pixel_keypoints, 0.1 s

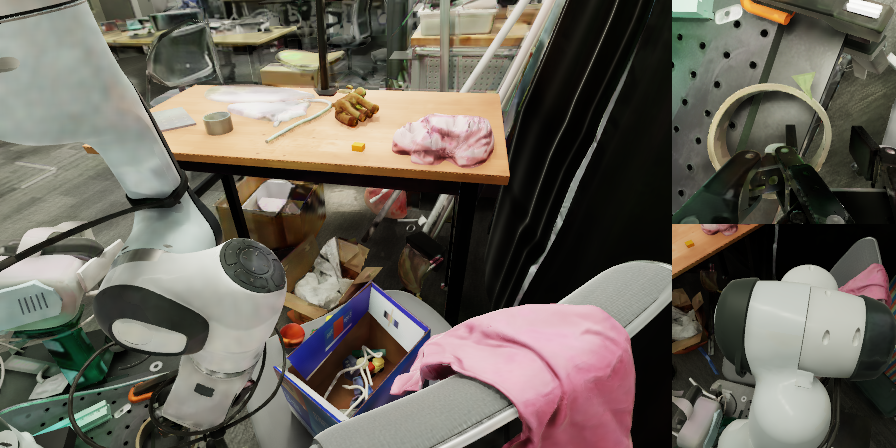R -205 294 578, -37 75 56, 75 -11 65, 44. Camera 424, -7 -82 -57

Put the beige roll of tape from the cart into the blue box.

R377734500353804523368793478
